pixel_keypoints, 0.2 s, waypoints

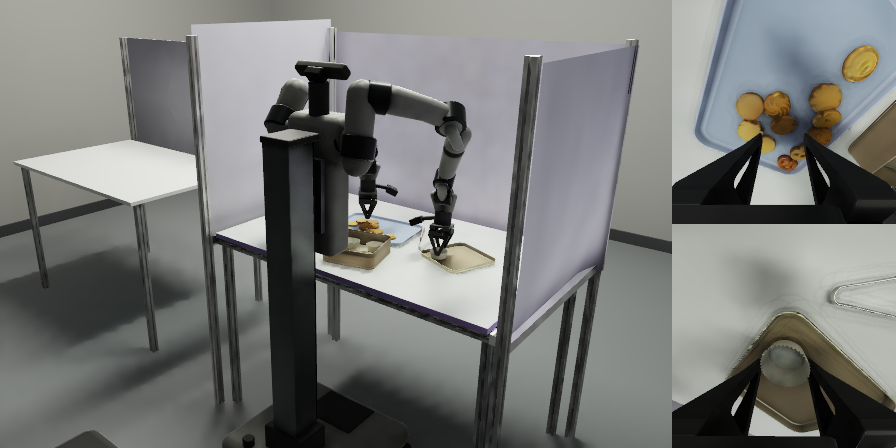R 344 89 2067, -8 98 16, 36 -12 92, 55. L 117 -39 2306, 0 94 33, -3 33 -94, 51. Base. Camera 819, 0 -94 -34

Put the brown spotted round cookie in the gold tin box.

R606487500600543502605537498 L531441500530492497530482502 B500500500
